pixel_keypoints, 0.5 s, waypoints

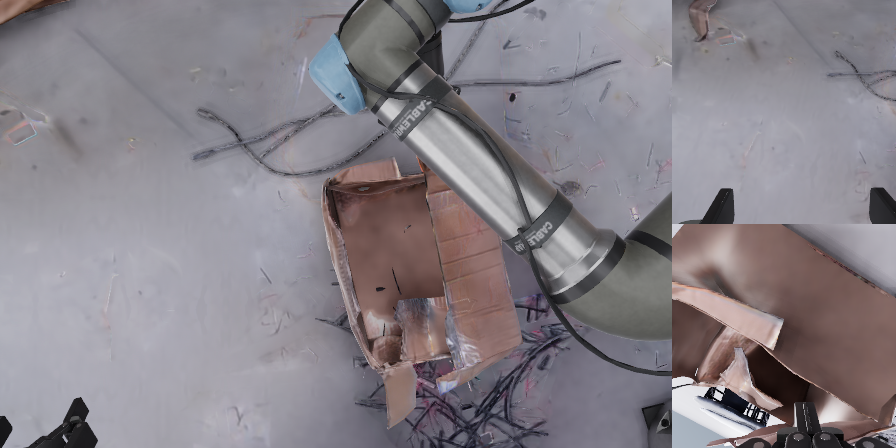R 129 -104 872, 20 78 60, 82 -46 33, 0. L -323 209 673, -3 -45 89, 96 -25 -9, 87. Camera 1062, -8 -2 -100

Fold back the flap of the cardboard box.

R611267436631383446632371451
